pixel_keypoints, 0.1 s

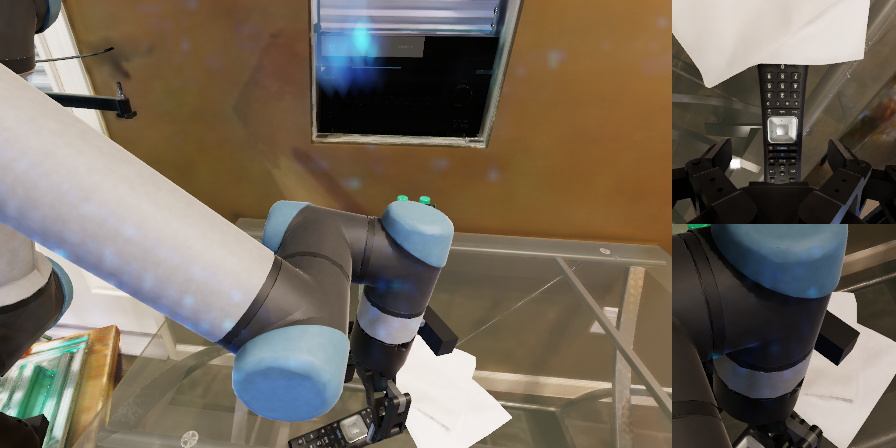R 32 256 489, -19 88 43, 39 47 -79, 85. Camera 544, 1 -86 -51

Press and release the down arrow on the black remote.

R542680502507727501539825502
